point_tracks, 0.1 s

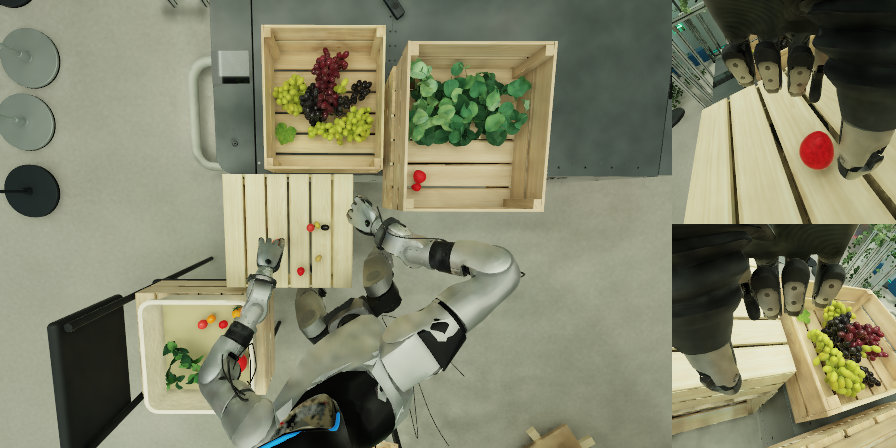R 79 -27 713, 14 -2 99, -89 -43 12, 58, tips -15 56 143, -14 135 146, -20 81 88, -31 82 80, -48 89 77. L -186 87 809, -1 3 100, 16 -99 3, 62, tips 1 55 144, 0 134 144, 11 84 89, 24 88 82, 39 94 78. Camera 987, 0 10 -99
0: (363.1, 213.3, 0.594)
1: (378.0, 220.4, 0.708)
2: (352.1, 208.2, 0.718)
3: (-0.015, 0.056, 0.143)
4: (-0.014, 0.135, 0.146)
5: (-0.020, 0.081, 0.088)
6: (-0.031, 0.082, 0.080)
7: (-0.048, 0.089, 0.077)
10: (265.7, 255.6, 0.689)
11: (278.2, 239.2, 0.810)
12: (273.7, 265.3, 0.807)
13: (0.001, 0.055, 0.144)
14: (0.000, 0.134, 0.144)
15: (0.011, 0.084, 0.089)
16: (0.024, 0.088, 0.082)
17: (0.039, 0.094, 0.078)

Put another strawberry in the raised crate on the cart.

0: (363.1, 213.4, 0.594)
1: (378.3, 220.6, 0.708)
2: (351.9, 208.1, 0.718)
3: (-0.016, 0.057, 0.143)
10: (267.9, 251.5, 0.683)
11: (279.9, 234.0, 0.803)
12: (275.4, 261.3, 0.802)
